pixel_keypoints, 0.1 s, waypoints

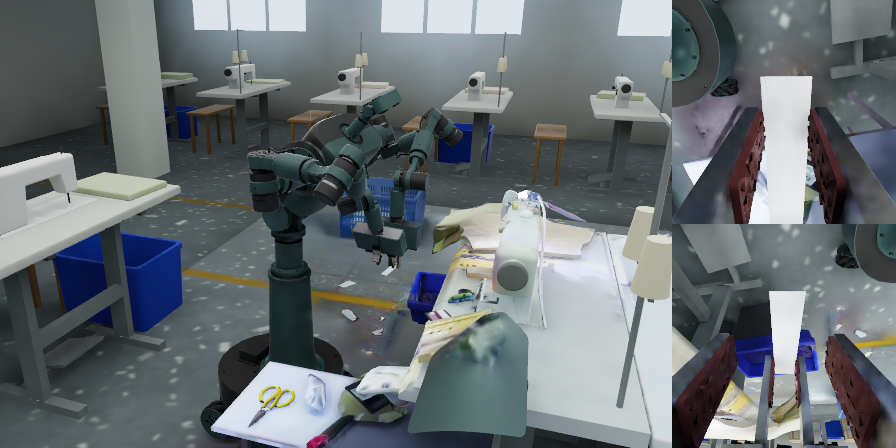R 153 117 1818, 23 69 69, -87 -17 46, 41. L 188 125 1891, -1 94 35, 86 18 -47, 18. Base. Head 5 60. Camera 806, 0 -94 -34

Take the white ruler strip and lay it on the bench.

R542517500560560499539553501 L560501494562554496554552493 E499499
